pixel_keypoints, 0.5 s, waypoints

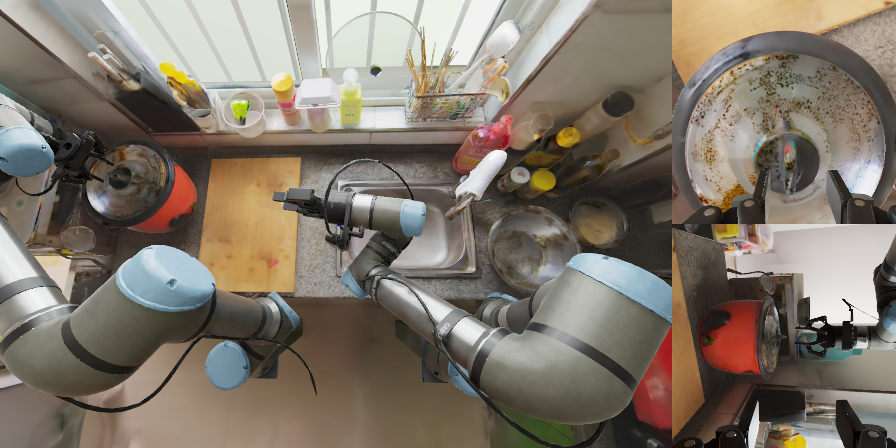R -127 -54 676, -96 -13 23, -19 -27 -94, 60. L -626 -143 771, 3 26 97, -36 91 -23, 45. Camera 998, -4 -24 -97

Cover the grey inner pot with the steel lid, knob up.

R495475500452475505439456495 L195365365239425384256388389
